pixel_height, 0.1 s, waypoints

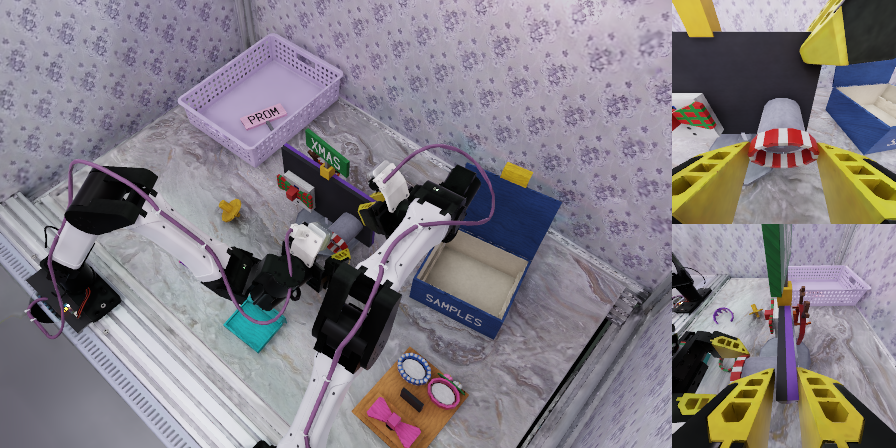R 58 880 645, -66 48 58, 66 -1 75, 19. L -14 953 604, 65 23 73, 75 -1 -66, 61. Camera 1057, 0 82 57, 100 1 0

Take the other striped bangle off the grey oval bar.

R369205178500499500499 L327248104500499500497
